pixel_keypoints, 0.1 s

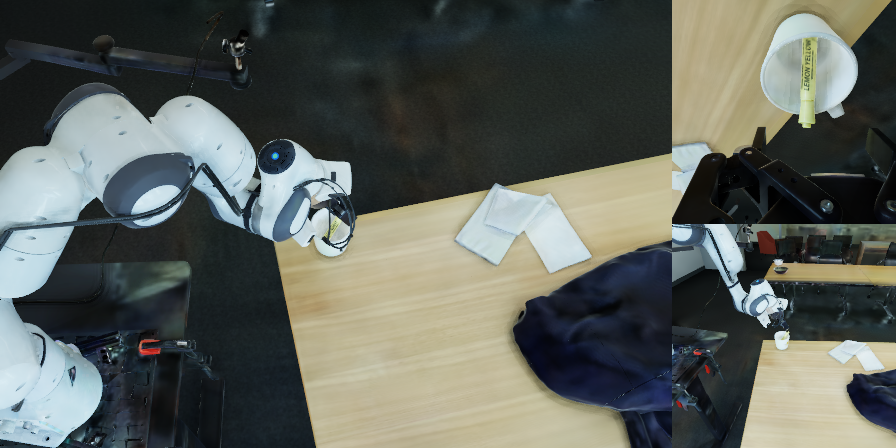R 2 -40 1439, 31 23 92, -67 -64 38, 90. Camera 1356, 0 -51 -86

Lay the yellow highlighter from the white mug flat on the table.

R484450501519495501486450501
